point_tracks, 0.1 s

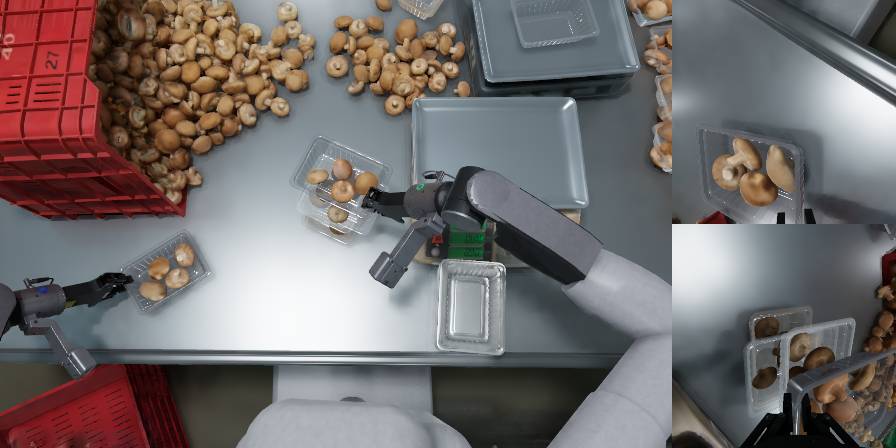R 62 -33 908, -48 -2 88, -76 -50 -42, 7. L -436 124 1007, 50 -9 86, -66 60 45, 18. Camera 1037, -3 -27 -96
0: (408.9, 204.8, 0.803)
1: (374.9, 209.7, 0.914)
2: (364.3, 202.2, 0.902)
10: (67.5, 297.2, 0.904)
11: (119.9, 289.4, 1.015)
12: (128.6, 279.3, 0.998)

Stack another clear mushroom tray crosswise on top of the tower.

0: (408.4, 205.9, 0.808)
1: (374.0, 210.3, 0.919)
2: (364.6, 203.8, 0.909)
10: (75.2, 296.9, 0.916)
11: (125.8, 289.9, 1.029)
12: (134.9, 279.7, 1.011)
